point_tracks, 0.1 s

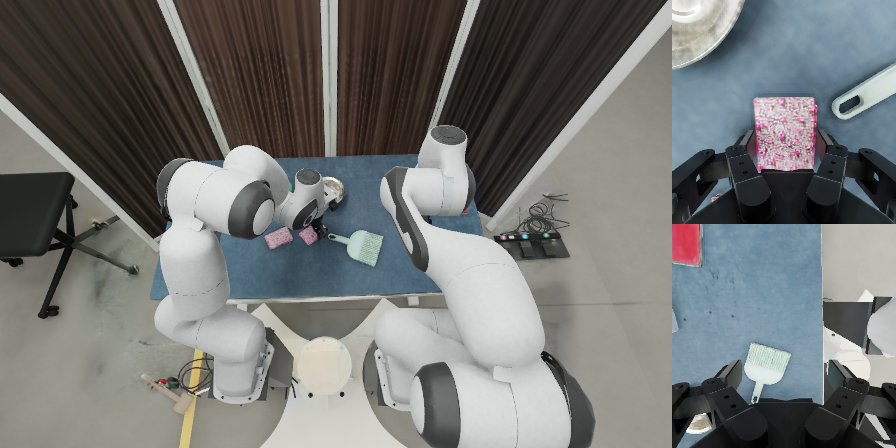R 227 -13 956, 1 50 86, -2 86 -50, 85. L -81 23 1261, -1 49 87, 65 67 -37, 59. Camera 1133, 0 -48 -88
0: (425.8, 194.7, 0.853)
1: (414.9, 203.7, 0.983)
2: (418.7, 235.8, 0.930)
10: (312.4, 213.6, 1.156)
11: (320.9, 237.5, 1.246)
12: (307.6, 223.1, 1.275)

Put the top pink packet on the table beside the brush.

10: (313.7, 213.2, 1.159)
11: (320.6, 235.1, 1.253)
12: (310.4, 224.1, 1.275)
